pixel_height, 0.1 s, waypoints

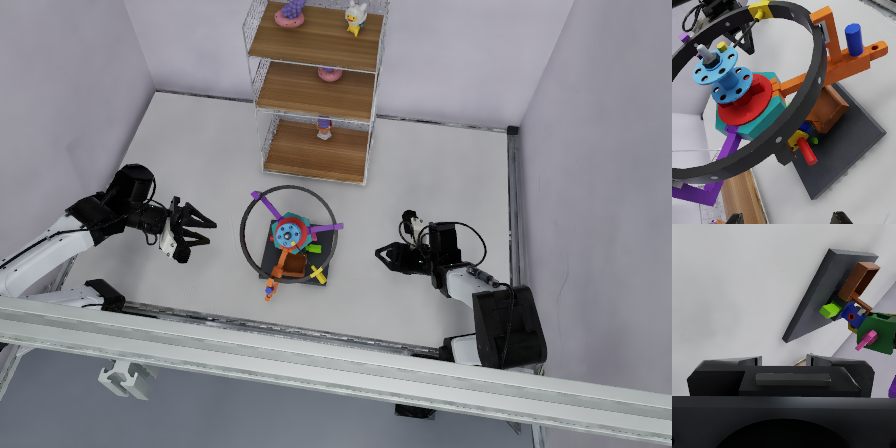R 126 1114 627, -69 54 49, -71 -65 -28, 39. L -271 982 603, 87 50 2, -44 80 -41, 39. Camera 1202, 1 84 54, 100 -1 0

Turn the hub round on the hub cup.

R386254088500501500501 L206237214502506491501
